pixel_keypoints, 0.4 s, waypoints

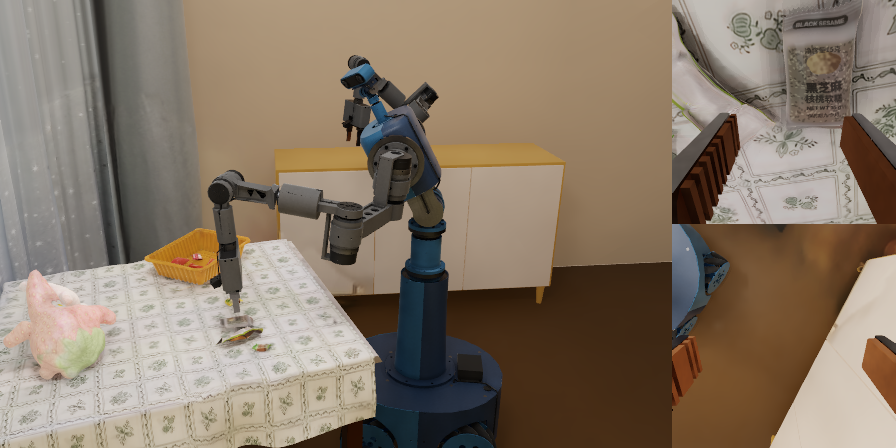R 69 -332 2576, -11 93 34, -48 -35 80, 68. L -249 198 1623, 8 93 35, -15 -34 93, 42. Base. Head 35 43. Camera 818, 0 -94 -34

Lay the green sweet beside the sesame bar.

R521331500523380500512372500 L395552499401610497401625501 B500500500 E500500
